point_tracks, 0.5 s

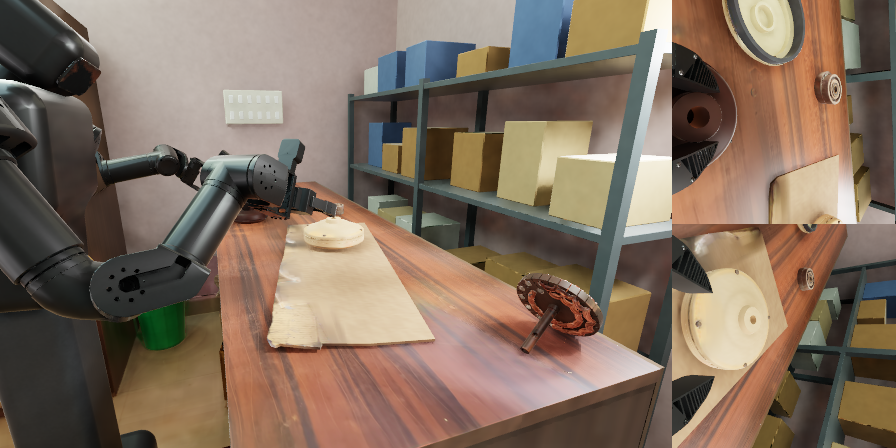R -43 -31 930, 40 18 90, 90 9 -42, 75. L -326 -71 1356, 83 52 22, 9 26 -96, 47. Camera 352, -1 -96 -27
0: (296.1, 200.6, 0.822)
1: (303.4, 210.4, 0.950)
2: (336.1, 213.3, 0.910)
10: (220.4, 187.6, 1.329)
11: (247.8, 206.9, 1.324)
12: (250.3, 203.1, 1.388)

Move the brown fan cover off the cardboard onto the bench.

0: (305.9, 200.7, 0.874)
1: (308.8, 210.7, 1.002)
2: (340.8, 213.5, 0.966)
10: (220.2, 188.0, 1.331)
11: (248.4, 206.1, 1.348)
12: (249.2, 204.8, 1.369)
